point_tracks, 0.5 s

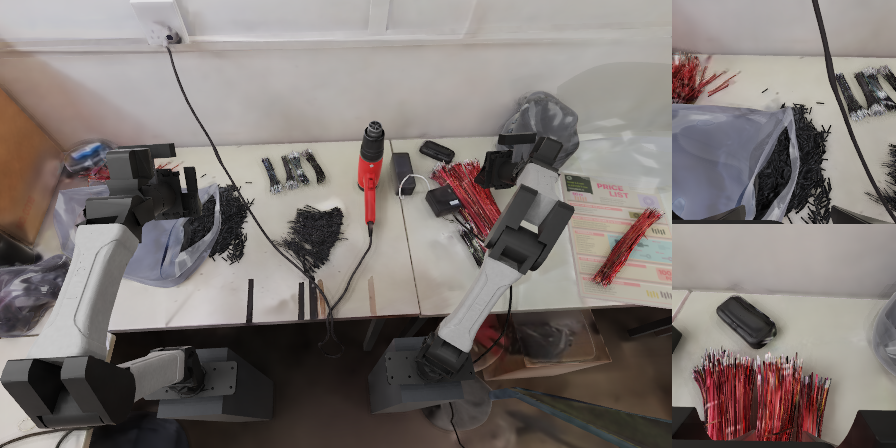R 428 -127 1024, -26 -32 91, 97 -11 23, 40. L -341 -36 781, -4 -26 96, 100 -6 3, 74. Camera 877, 1 -50 -87
0: (512.9, 190.0, 0.914)
1: (474.4, 181.1, 1.017)
2: (492.4, 179.4, 1.031)
10: (158.2, 221.5, 0.666)
11: (203.5, 206.3, 0.783)
12: (160.7, 208.9, 0.780)

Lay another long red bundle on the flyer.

0: (510.5, 193.1, 0.926)
1: (472.4, 184.9, 1.029)
2: (490.5, 183.5, 1.044)
10: (158.3, 221.5, 0.666)
11: (203.6, 206.2, 0.783)
12: (160.8, 208.9, 0.780)
